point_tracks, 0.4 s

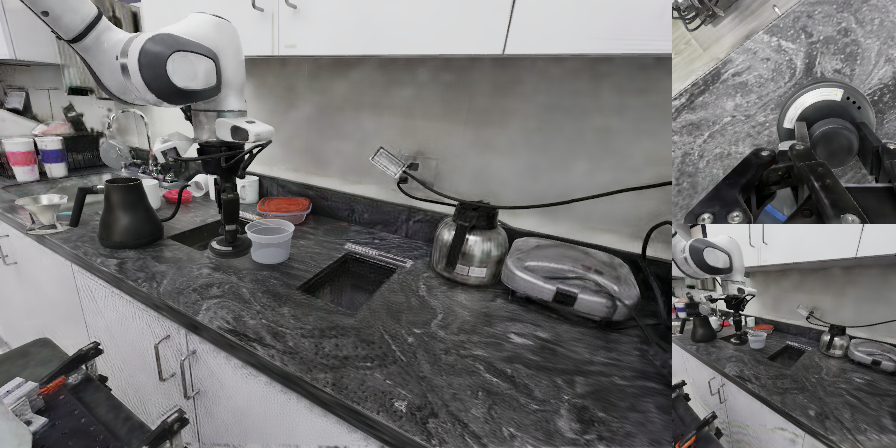R -201 14 627, -4 93 36, -41 -34 85, 38. Camera 379, 6 -93 -35
0: (224.0, 168.0, 0.584)
1: (231.1, 237.4, 0.602)
2: (226.9, 226.1, 0.651)

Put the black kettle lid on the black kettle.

0: (218.7, 163.3, 0.575)
1: (224.1, 230.1, 0.609)
2: (222.8, 226.3, 0.626)
